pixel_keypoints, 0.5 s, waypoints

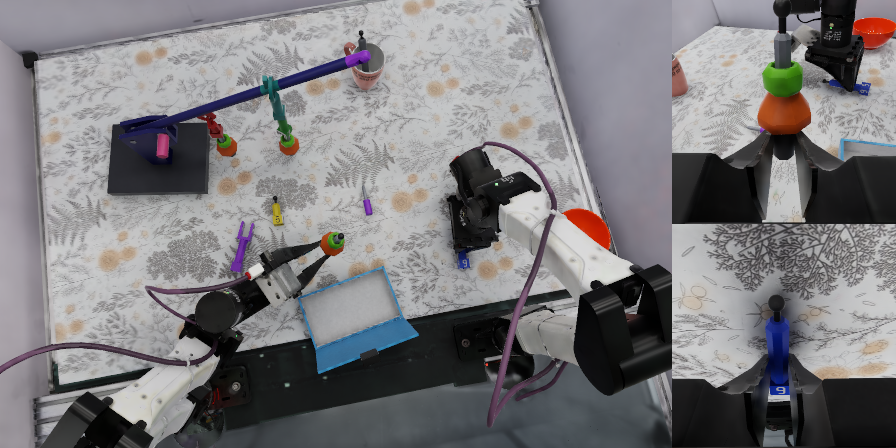R 252 42 873, 1 20 98, 100 -6 1, 14. L -17 40 729, 84 -54 3, 54 84 -6, 17. Camera 883, 0 -18 -98

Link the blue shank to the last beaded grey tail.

R660532353607526363616521371 L451535426526521382524502385
